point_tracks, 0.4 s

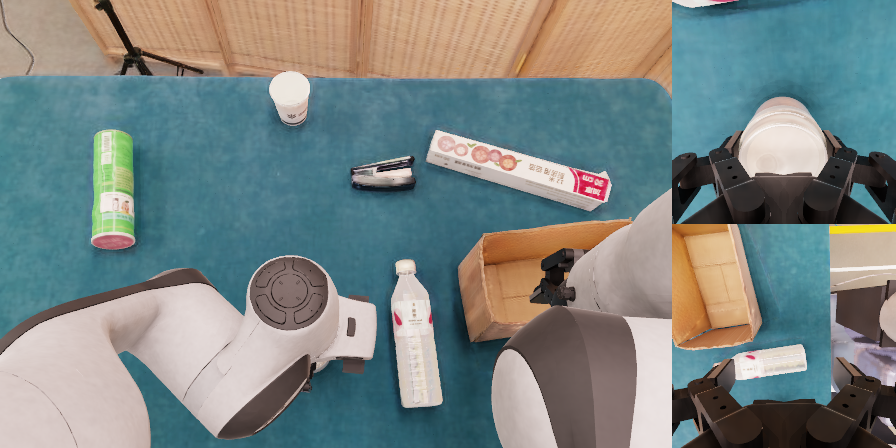R 218 123 520, 0 41 91, -7 91 -41, 85. L -41 182 740, 0 37 93, -9 92 -37, 68. Camera 819, -1 -38 -93
0: (600.9, 313.9, 0.410)
1: (539.9, 293.3, 0.541)
2: (550.3, 394.8, 0.498)
10: (303.8, 332.4, 0.629)
11: (305.2, 377.0, 0.724)
12: (311.8, 316.9, 0.757)

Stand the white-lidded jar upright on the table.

10: (305.6, 328.7, 0.632)
11: (307.7, 367.5, 0.730)
12: (312.8, 320.0, 0.756)
